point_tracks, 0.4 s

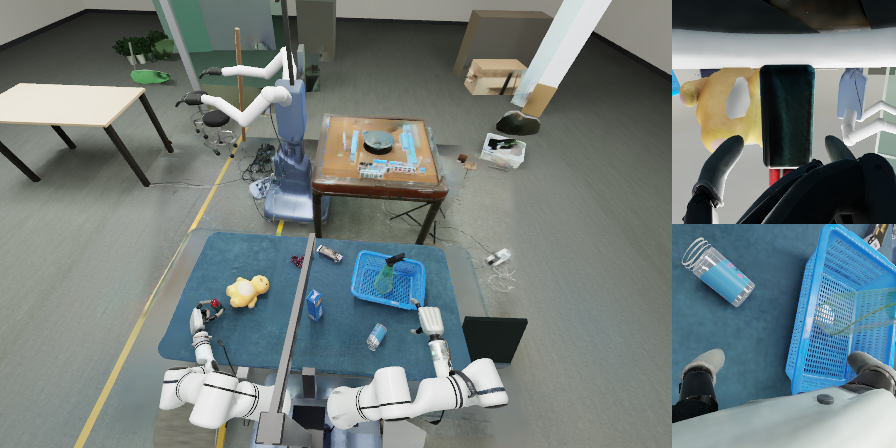R 319 380 1124, -39 18 90, 1 -98 20, 106, tips 0 67 144, -10 161 153, -14 80 84, -31 80 76, -48 86 70. L -563 387 1279, 53 -58 62, -84 -43 33, 65, tips 18 80 135, 33 139 146, 27 79 93, 41 82 81, 57 89 63. Camera 1304, 2 -64 -77
0: (434.1, 320.2, 1.016)
1: (414.0, 332.3, 1.112)
2: (412.6, 300.3, 1.137)
3: (0.000, 0.067, 0.144)
4: (-0.010, 0.161, 0.153)
5: (-0.014, 0.080, 0.084)
6: (-0.031, 0.080, 0.076)
7: (-0.048, 0.086, 0.070)
10: (194.2, 327.3, 1.204)
11: (209.8, 301.8, 1.292)
12: (222.5, 311.3, 1.265)
13: (0.018, 0.080, 0.135)
14: (0.033, 0.139, 0.146)
15: (0.027, 0.079, 0.093)
16: (0.041, 0.082, 0.081)
17: (0.057, 0.089, 0.063)

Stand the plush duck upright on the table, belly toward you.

10: (183.9, 326.2, 1.143)
11: (201.5, 299.9, 1.236)
12: (215.6, 311.8, 1.204)
13: (0.017, 0.081, 0.135)
